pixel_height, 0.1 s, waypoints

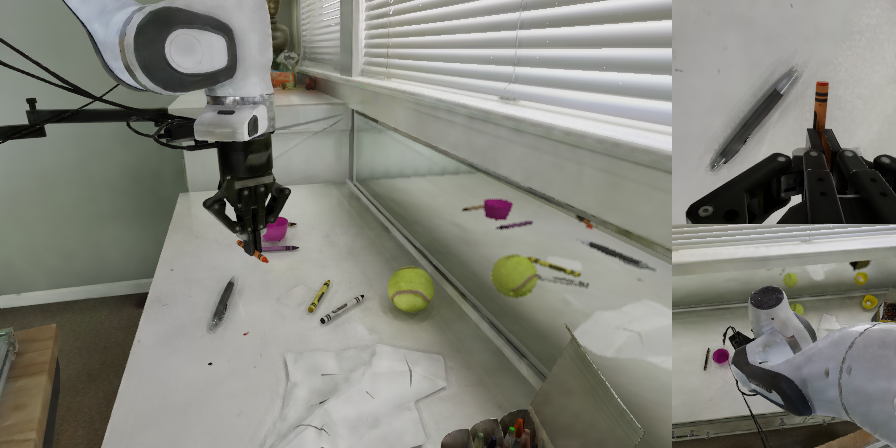R -124 271 594, 0 100 0, 78 0 63, 7. Camera 344, 0 37 93, 100 0 0

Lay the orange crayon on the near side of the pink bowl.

R254244074501500500493
